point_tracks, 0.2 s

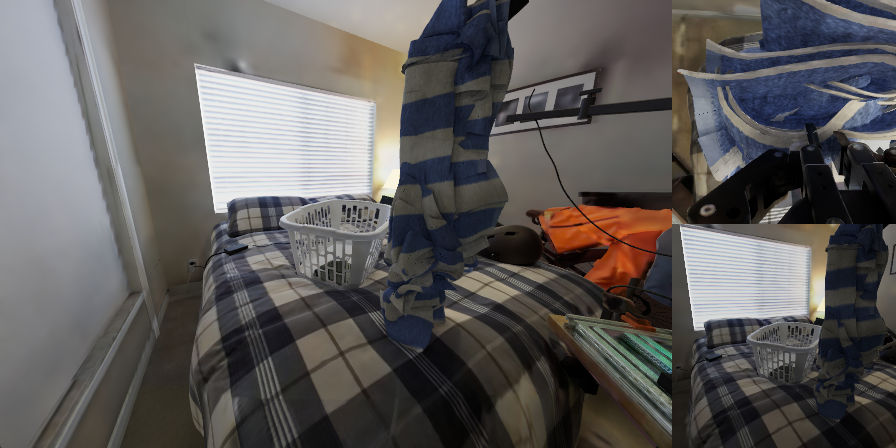R 252 -345 415, -52 85 12, -45 -39 80, 10. Camera 415, 0 -97 -24
0: (500.8, -10.2, 0.401)
1: (471.3, 47.0, 0.402)
2: (456.7, 51.3, 0.427)

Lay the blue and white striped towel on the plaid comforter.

0: (497.0, 50.7, 0.448)
1: (468.6, 101.5, 0.453)
2: (459.7, 102.0, 0.469)
